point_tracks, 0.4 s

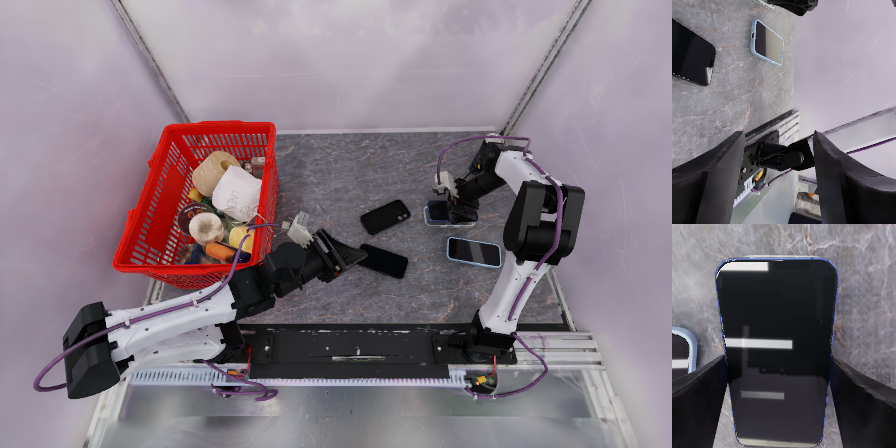R 348 -42 931, -49 39 78, 1 -89 45, 72. L 43 74 700, 74 -38 55, 38 -45 -81, 48. Camera 851, -3 -49 -87
0: (485.5, 191.2, 0.838)
1: (453.6, 223.6, 0.910)
2: (448.6, 197.2, 0.952)
10: (313.6, 282.5, 0.634)
11: (361.3, 251.1, 0.673)
12: (348.6, 262.0, 0.728)

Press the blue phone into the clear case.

0: (486.9, 191.5, 0.845)
1: (455.2, 218.3, 0.928)
2: (452.4, 204.0, 0.952)
10: (313.7, 282.5, 0.634)
11: (361.4, 251.0, 0.672)
12: (348.8, 261.8, 0.727)
